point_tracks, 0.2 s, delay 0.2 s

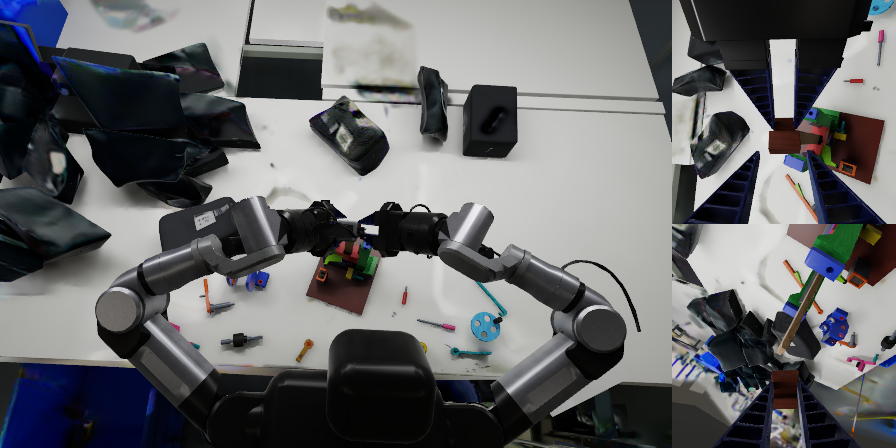R 58 10 1008, -61 -7 79, -4 100 5, 23. L 18 9 984, 60 -3 80, -3 100 6, 46. Camera 1298, 2 -38 -93
0: (396.0, 232.4, 0.913)
1: (360.3, 219.3, 1.006)
2: (359.5, 237.2, 1.009)
10: (310.5, 229.7, 0.888)
11: (343.0, 241.7, 0.986)
12: (343.9, 213.6, 0.982)

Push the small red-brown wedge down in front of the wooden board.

0: (395.9, 232.4, 0.913)
1: (360.1, 224.2, 1.007)
2: (359.7, 232.5, 1.008)
10: (315.3, 230.4, 0.899)
11: (346.3, 242.2, 0.998)
12: (347.2, 214.1, 0.994)
